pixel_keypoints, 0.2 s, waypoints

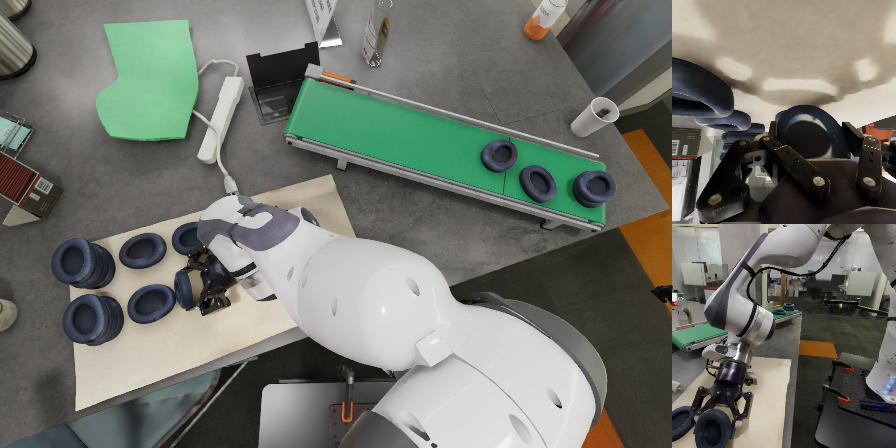R -325 144 746, -82 43 38, 34 90 -27, 77. Camera 818, 9 -32 -94

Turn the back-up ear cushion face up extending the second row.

R390568497348580492354617506
